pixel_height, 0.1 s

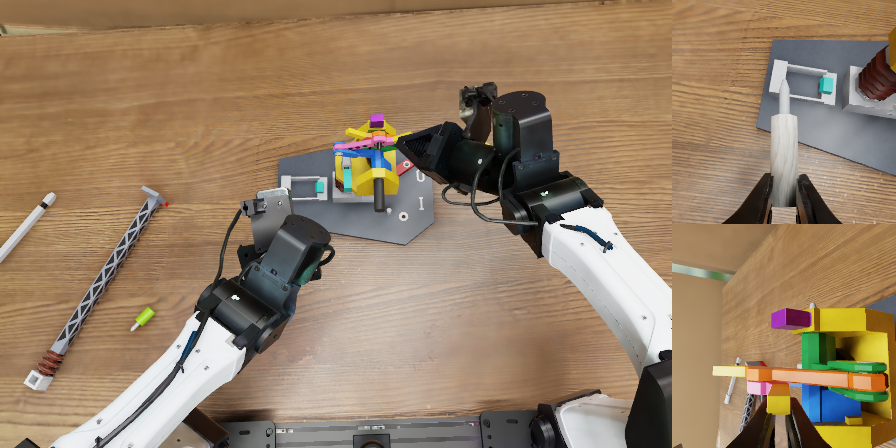R 70 699 354, -73 47 49, 54 84 0, 8. L -102 773 249, -4 73 68, 99 -7 13, 13. Camera 900, -3 94 33, 100 4 0

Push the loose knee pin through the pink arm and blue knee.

R405146201500500500492 L309232162504505494487
